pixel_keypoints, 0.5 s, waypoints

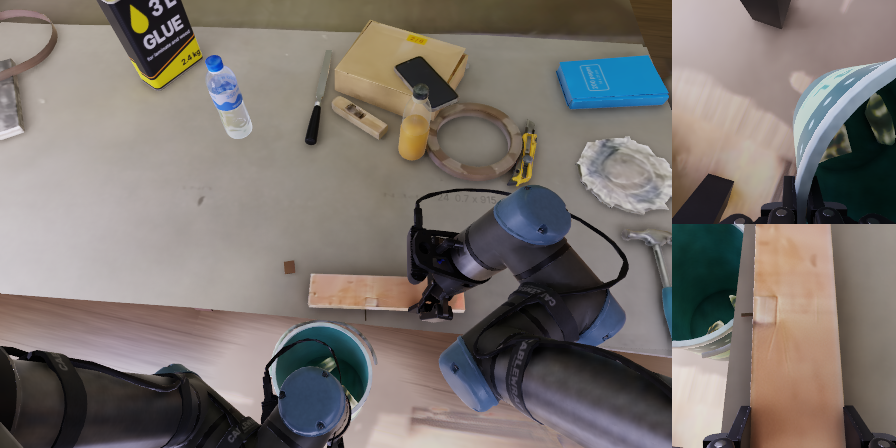R 142 124 751, -33 43 84, 7 -88 47, 60. L -7 355 753, 5 49 87, -22 -85 49, 9. Camera 759, -5 -49 -87

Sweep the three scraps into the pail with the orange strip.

R567469580540528581537501554 L486780503490781500494798506
